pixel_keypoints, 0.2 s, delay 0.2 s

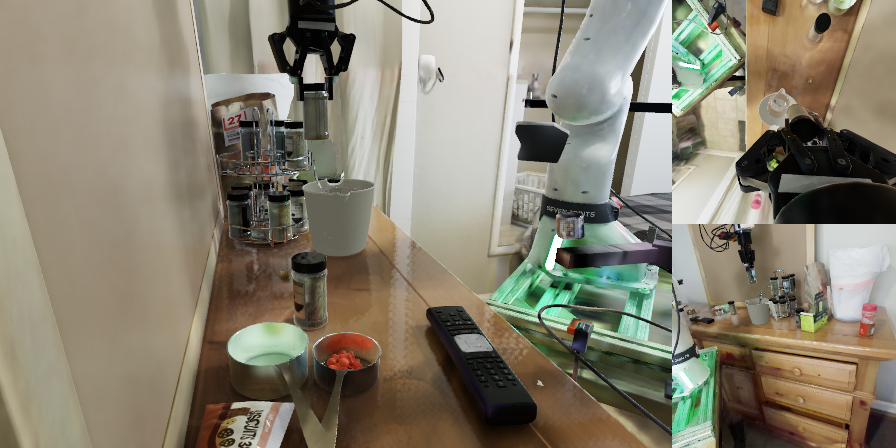R -35 -213 726, 2 95 31, -94 12 -31, 44. Camera 291, -1 -96 -29

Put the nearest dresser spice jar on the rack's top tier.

R442195540453310527439310544
